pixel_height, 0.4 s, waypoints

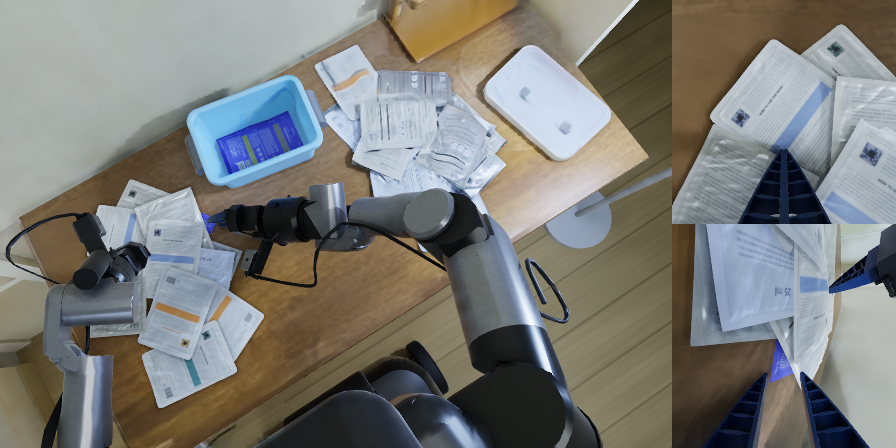R -251 986 218, -86 51 6, -51 -86 3, 31. L -439 986 149, -25 87 43, 86 0 51, 0. Camera 1009, 0 98 21, 100 0 0

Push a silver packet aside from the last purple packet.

R218222023500500500501 L133272018500500500500
